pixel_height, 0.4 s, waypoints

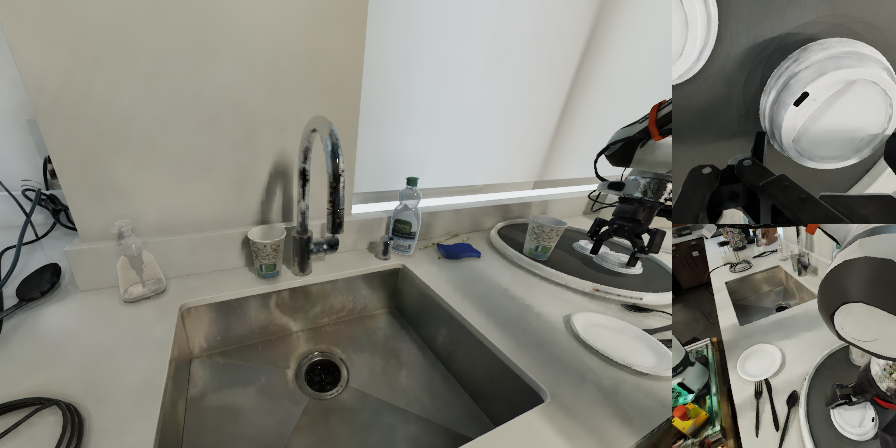R 754 337 620, -22 95 -21, 12 -19 -97, 84. Camera 395, 2 40 92, 100 -5 0

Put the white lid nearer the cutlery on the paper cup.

R623220170500500499490
